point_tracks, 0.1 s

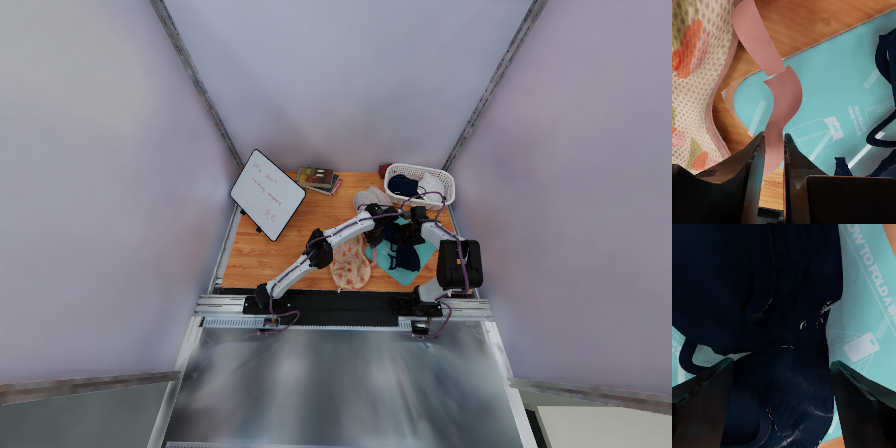R 329 96 1029, -6 21 98, 98 -19 10, 69. L 168 97 1004, 0 37 93, 93 -33 13, 10. Camera 967, -1 -52 -86
0: (416.4, 241.0, 0.912)
1: (396.8, 246.3, 1.025)
2: (414.6, 242.6, 1.034)
10: (377.1, 236.7, 0.892)
11: (375.5, 243.9, 1.006)
12: (369.6, 246.1, 1.002)

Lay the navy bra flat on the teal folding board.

10: (376.2, 238.8, 0.898)
11: (372.6, 245.8, 1.012)
12: (367.2, 247.8, 1.006)
